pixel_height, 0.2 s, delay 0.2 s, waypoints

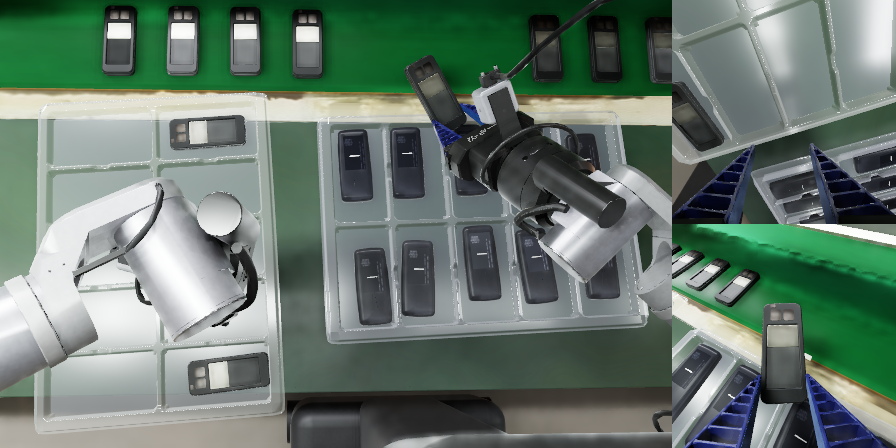R 207 792 306, -43 59 68, 85 1 53, 46. L -79 764 79, 4 100 6, 22 -7 97, 57. Camera 862, 6 98 19, 100 -6 0

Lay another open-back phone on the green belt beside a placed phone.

R472094065494518498490 L222321082497490496499
